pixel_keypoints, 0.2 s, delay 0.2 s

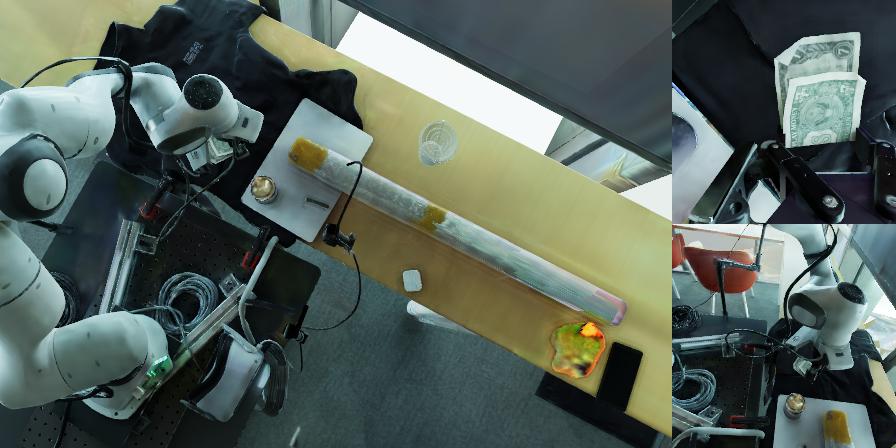R -239 -204 1480, 1 11 99, -45 -88 11, 65. Camera 1480, 1 -13 -99

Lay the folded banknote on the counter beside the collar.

R387354493403396493390355493
